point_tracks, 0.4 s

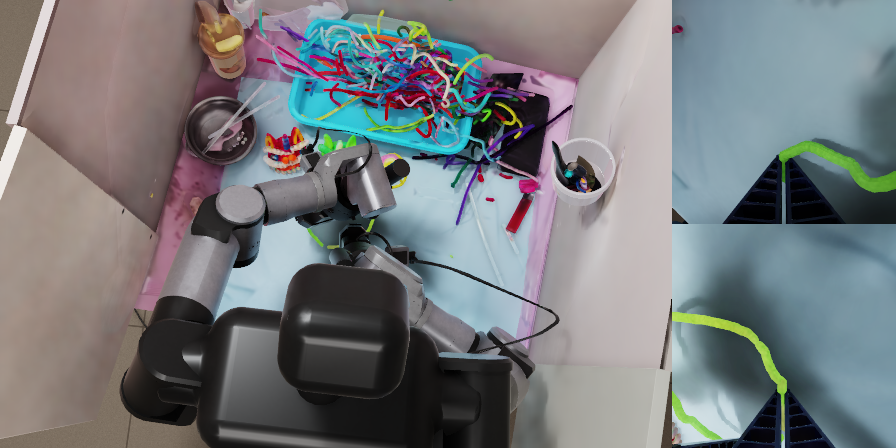R 22 48 1701, -4 -19 98, 1 98 19, 5. L -59 -5 1710, -43 22 88, 84 -26 48, 5. Camera 1706, 0 -15 -99
0: (350.3, 261.4, 1.583)
1: (346.7, 241.4, 1.698)
2: (346.7, 253.4, 1.703)
10: (332.1, 207.5, 1.605)
11: (312.3, 220.0, 1.716)
12: (301.9, 223.1, 1.704)

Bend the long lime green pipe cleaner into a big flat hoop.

0: (349.6, 261.7, 1.583)
1: (346.1, 237.9, 1.696)
2: (346.1, 257.4, 1.704)
10: (331.8, 207.6, 1.605)
11: (315.0, 219.2, 1.720)
12: (298.2, 224.2, 1.700)
